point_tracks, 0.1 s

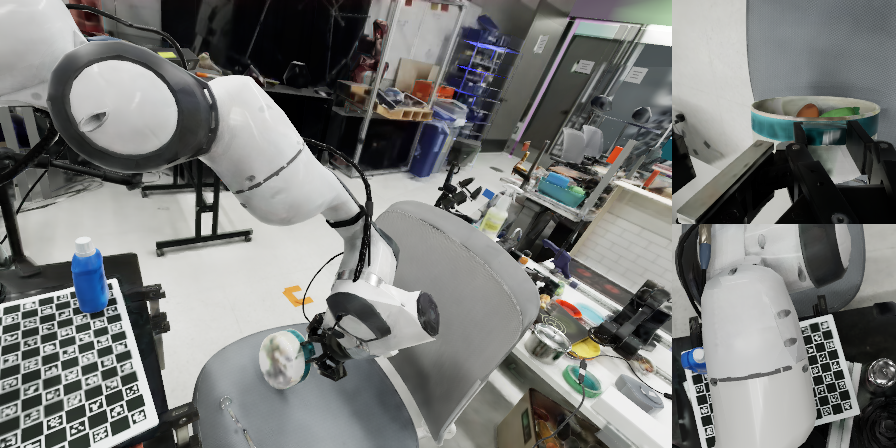R -62 288 738, -61 42 67, 30 91 -30, 36. Camera 657, 22 -85 -49
0: (341.7, 341.6, 0.658)
1: (305.4, 338.7, 0.747)
2: (312.2, 364.1, 0.730)

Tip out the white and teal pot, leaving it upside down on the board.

0: (350.0, 358.0, 0.629)
1: (312.1, 361.8, 0.709)
2: (313.9, 371.6, 0.702)
